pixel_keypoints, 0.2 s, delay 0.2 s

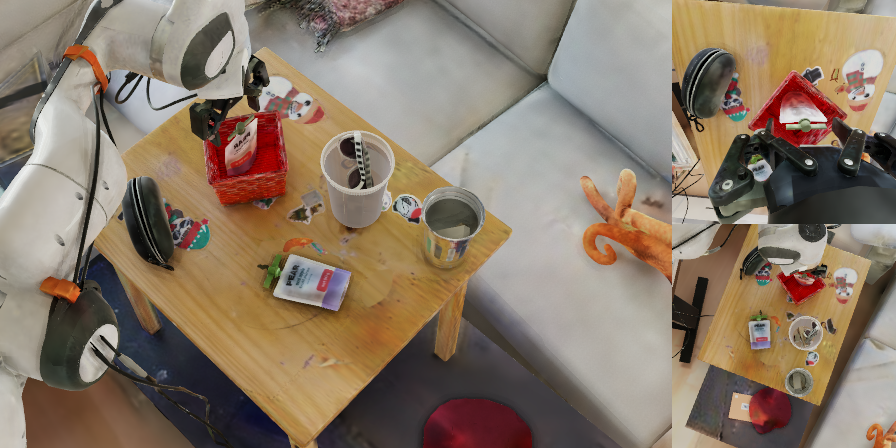R -165 -160 1323, 0 51 86, 64 -66 39, 88. Camera 1180, 0 -51 -86

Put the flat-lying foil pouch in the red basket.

R392282501378384501422326500
